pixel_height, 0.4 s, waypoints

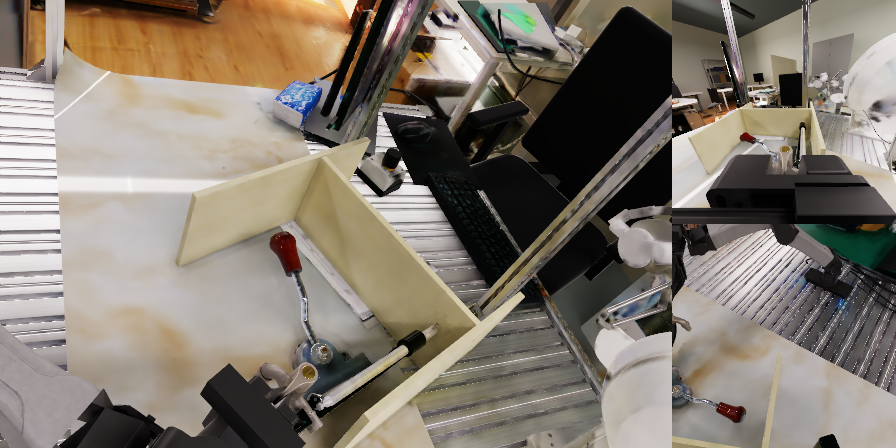R 142 572 291, 61 3 79, 79 8 -61, 6. Camera 765, 25 68 69, 94 -34 0

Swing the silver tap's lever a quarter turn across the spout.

R281403183498492495494
